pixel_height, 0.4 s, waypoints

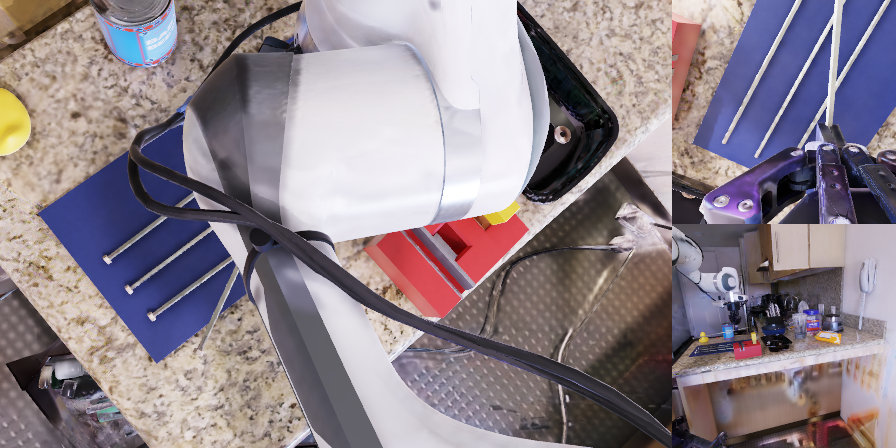R 92 602 171, -3 100 -1, -91 -2 41, 3. Camera 708, 19 98 11, 98 -19 0

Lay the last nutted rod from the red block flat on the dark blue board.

R279074073500555497497
